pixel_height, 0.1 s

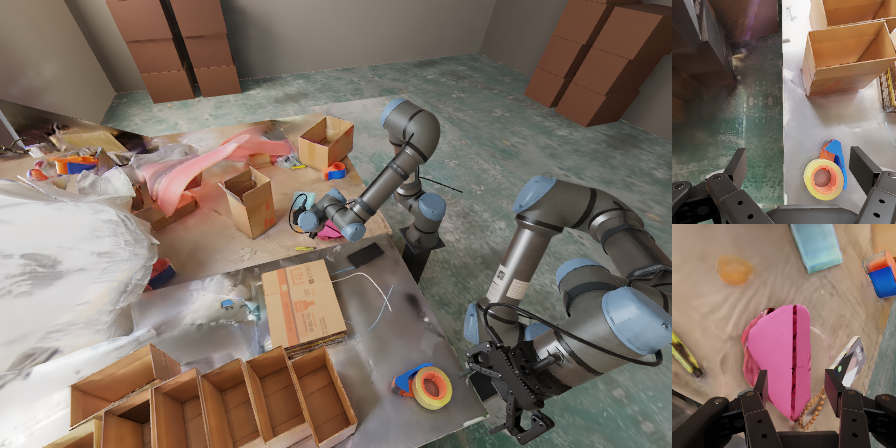R -70 954 888, 9 75 65, 43 -62 65, 53. L 263 616 114, -44 88 -15, -30 2 95, 88. Camera 1044, 0 73 68, 100 0 0

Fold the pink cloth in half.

R324221113479497502501
